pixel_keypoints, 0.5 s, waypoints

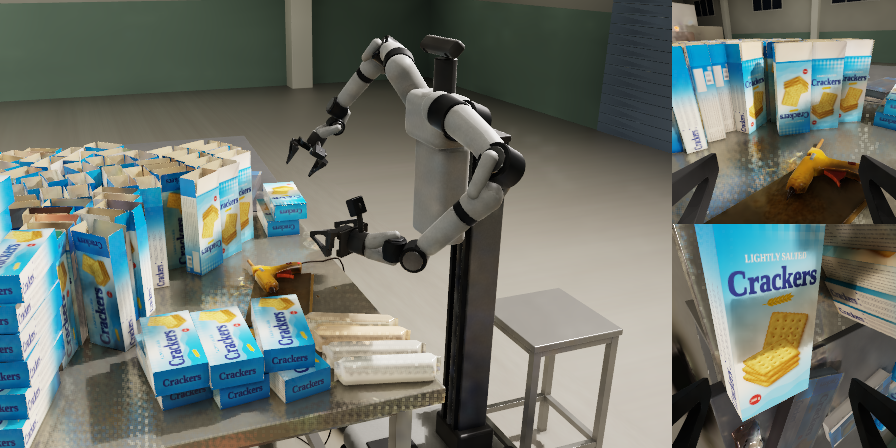R -126 -196 2477, -54 82 20, -81 -44 -39, 90. L -24 16 1775, -76 -26 59, 64 -25 72, 89. Camera 871, 0 -94 -34

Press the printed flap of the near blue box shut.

done
